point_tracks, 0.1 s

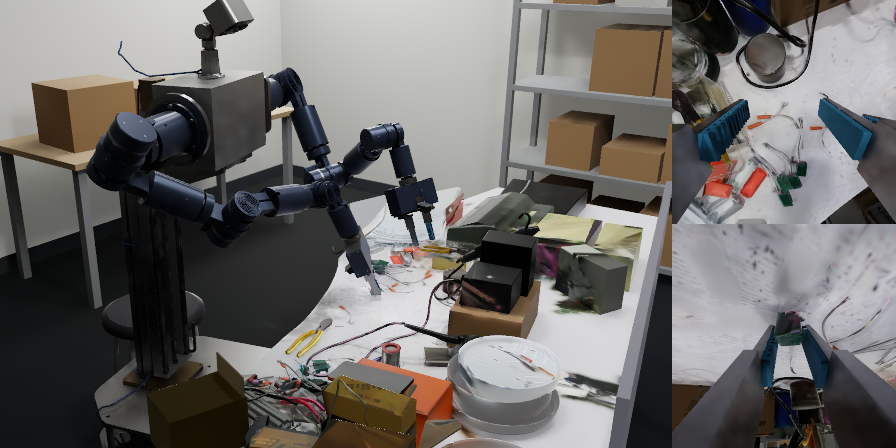R 109 175 2019, 41 84 36, 1 -39 92, 21. L 245 41 2067, 27 96 5, -72 23 -65, 63. Camera 884, 0 -94 -34
0: (358.5, 251.7, 1.976)
1: (376.2, 291.6, 2.000)
2: (375.5, 284.4, 2.037)
10: (412.2, 197.3, 2.061)
11: (413.8, 242.2, 2.040)
12: (432.8, 235.0, 2.094)

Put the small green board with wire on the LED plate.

0: (356.9, 244.4, 1.948)
1: (374.8, 282.4, 1.986)
2: (373.9, 279.0, 2.004)
